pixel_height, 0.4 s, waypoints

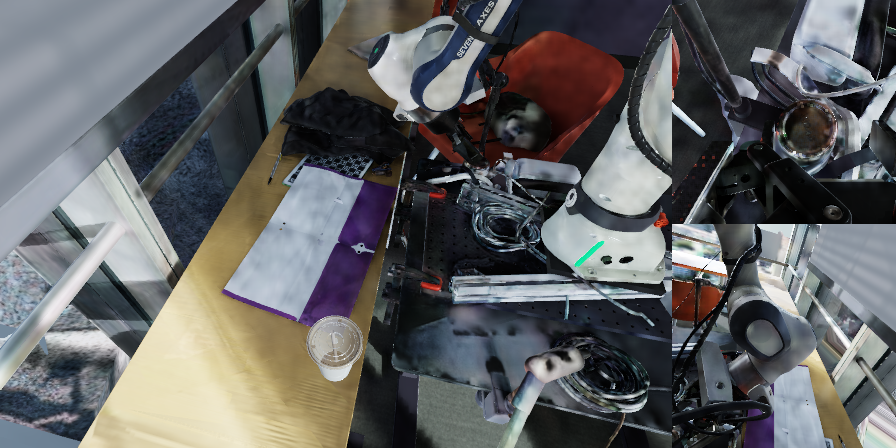R 326 556 714, 72 69 3, 7 -3 -100, 72. Camera 753, 0 76 65, 100 0 0

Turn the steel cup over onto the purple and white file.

R478162151503500497501
